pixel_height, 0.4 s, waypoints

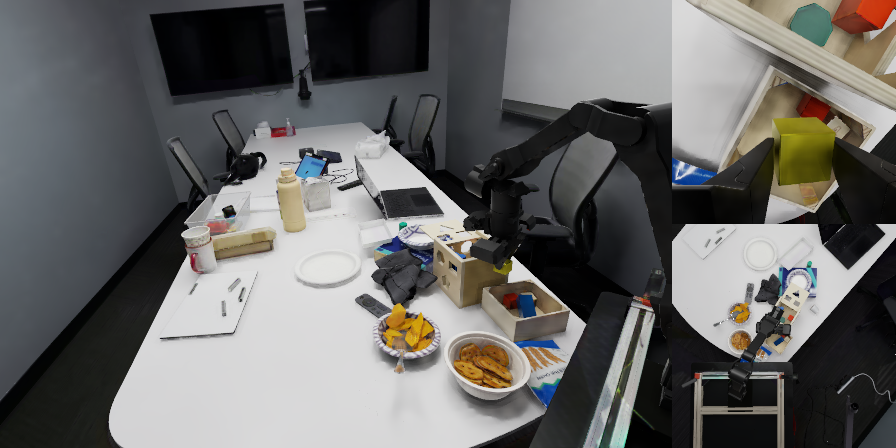R 348 452 707, 9 99 9, 76 -13 64, 29. Camera 602, -4 41 91, 100 10 0

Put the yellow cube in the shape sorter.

R498245184494555499494
